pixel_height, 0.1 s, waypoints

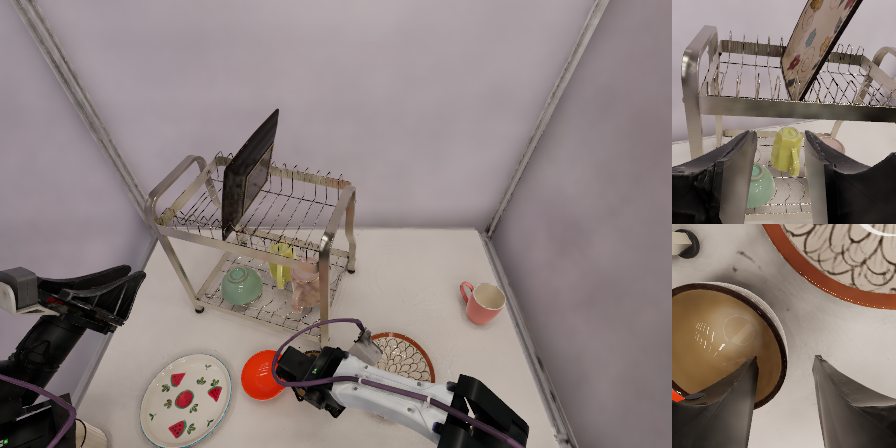R -14 808 252, 18 90 40, 70 17 -69, 39. L -343 444 318, 36 -28 89, 90 -16 -41, 33. Camera 877, 0 72 69, 100 0 0

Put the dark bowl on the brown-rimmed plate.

R331391052500499499499 L124272433500500499501
